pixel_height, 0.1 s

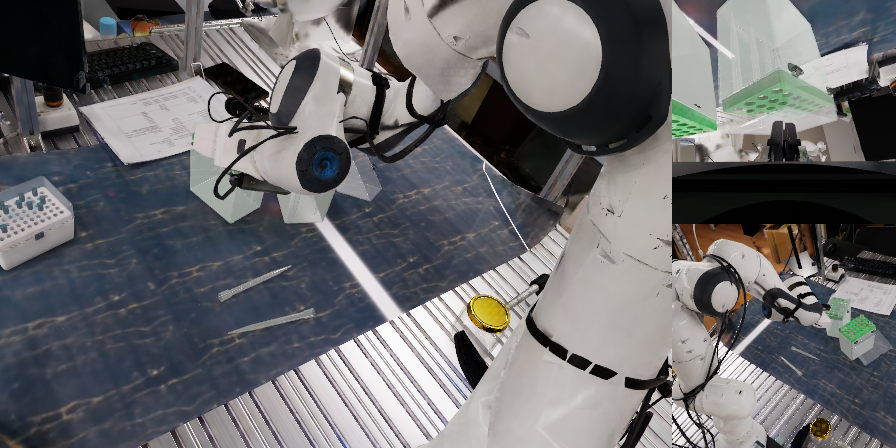R -17 597 762, -29 57 76, -96 -18 -23, 0. Camera 774, 16 69 71, 97 -23 0

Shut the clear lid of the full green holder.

R231151187506493498500
